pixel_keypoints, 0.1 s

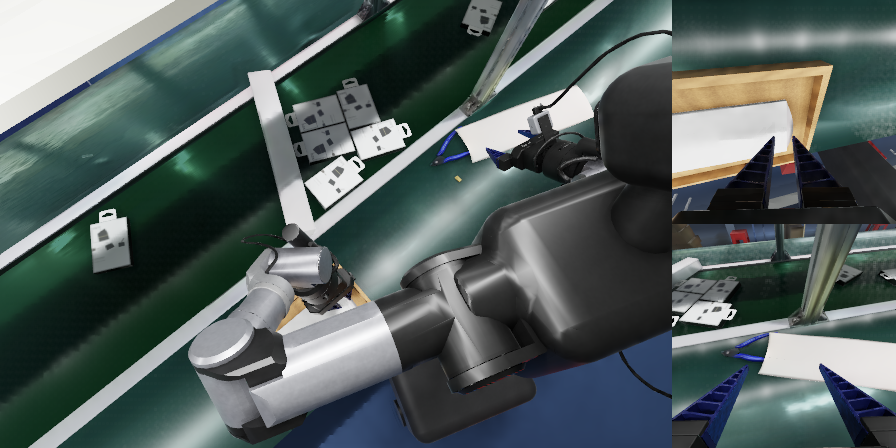R 435 -214 1020, -41 -48 78, 87 -47 17, 103. L 17 186 954, 31 36 88, 75 -66 1, 27. Camera 1004, 0 -30 -95

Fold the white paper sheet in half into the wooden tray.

L491599500516604500499626500
